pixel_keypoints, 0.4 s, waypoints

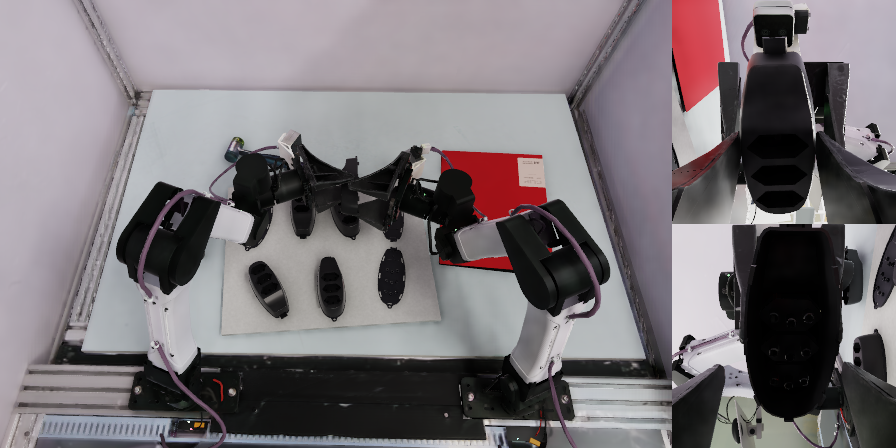R 38 -53 915, -92 -34 20, 1 48 88, 87. L 20 -79 935, 94 -31 17, -1 -50 -87, 53. Camera 945, 0 -49 -87

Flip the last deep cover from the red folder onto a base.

R593496497534443500532486494 L441473498500442524499456485
